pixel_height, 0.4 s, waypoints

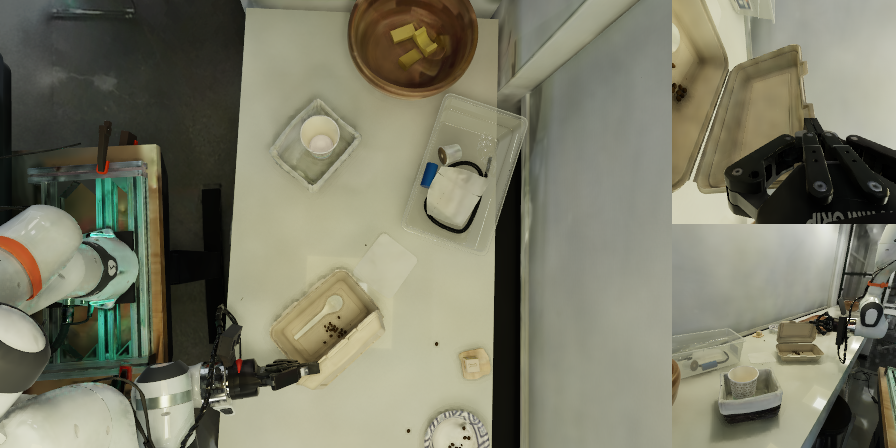R -43 947 -212, 99 6 13, 7 -100 -6, 3. Camera 1133, 0 100 8, 100 0 0

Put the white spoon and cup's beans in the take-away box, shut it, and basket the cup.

R312365182489500488497
